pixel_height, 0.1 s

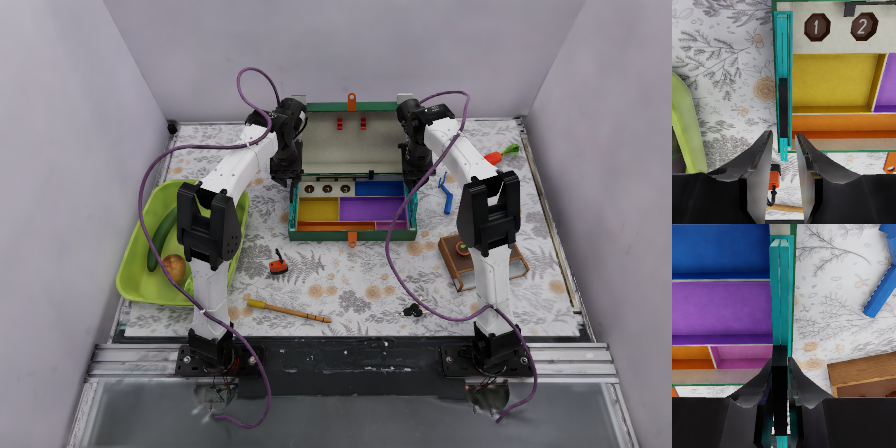R 178 860 629, 1 98 20, 100 -1 -1, 7. L -140 829 627, -1 94 34, 100 1 -2, 20. Camera 972, -2 86 52, 100 3 0

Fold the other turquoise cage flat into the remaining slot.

R412186113506500500493 L290182143500500500501
